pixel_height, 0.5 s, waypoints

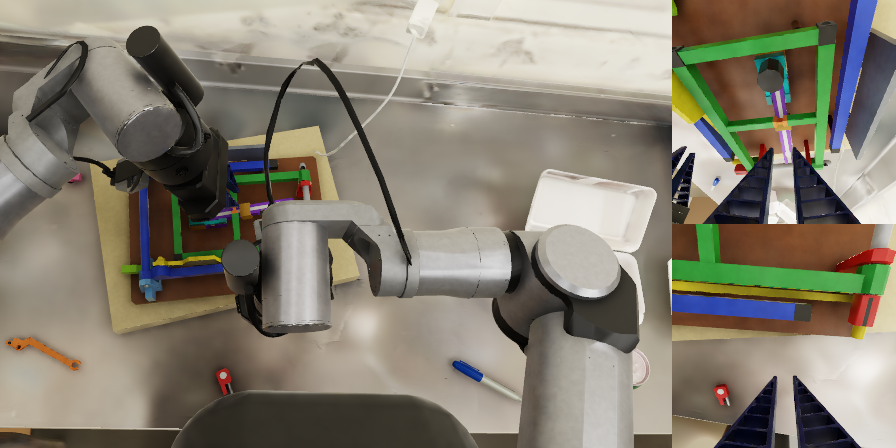R 36 797 140, -2 100 8, 97 0 24, 18. L -46 747 292, 31 95 2, -2 -1 100, 21. Camera 878, 13 94 32, 99 -14 0

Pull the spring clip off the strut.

R220376049492482498499 L145246138502520507501
